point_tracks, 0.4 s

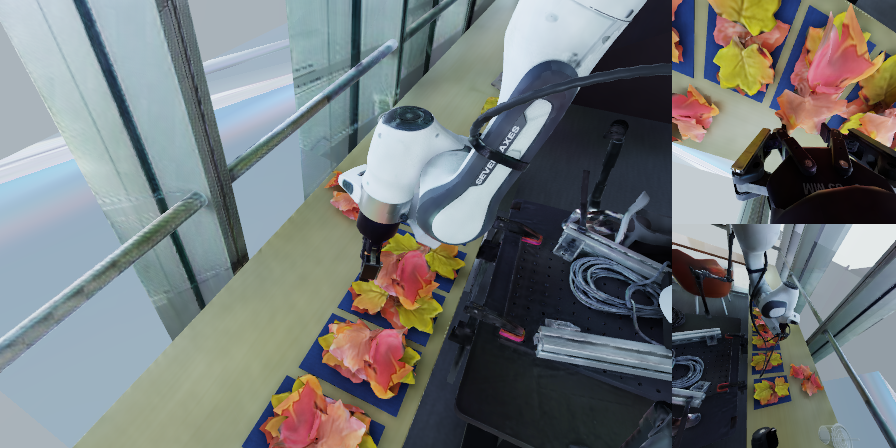R 59 86 800, -13 69 71, -9 71 -70, 58. Camera 682, 0 -73 -68
0: (376.9, 225.6, 0.714)
1: (365.8, 251.8, 0.827)
2: (364.2, 282.0, 0.773)

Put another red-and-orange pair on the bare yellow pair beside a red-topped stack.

0: (374.6, 240.0, 0.710)
1: (362.0, 267.5, 0.816)
2: (363.0, 291.9, 0.774)
